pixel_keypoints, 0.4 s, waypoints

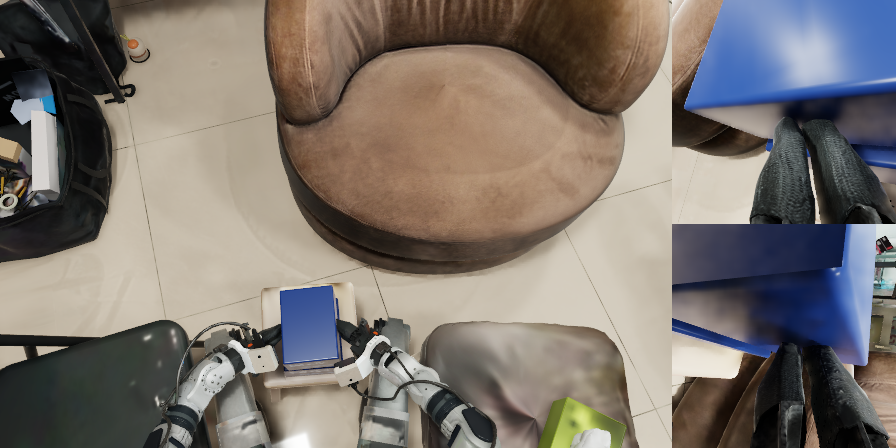R 9 208 1115, -67 -33 67, -27 -73 -63, 0. L -116 219 1121, 70 -36 62, 30 93 21, 0. Camera 1524, 1 -40 -92

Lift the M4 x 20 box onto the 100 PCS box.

R541702511500664510497655511 L407706506456668504453655503
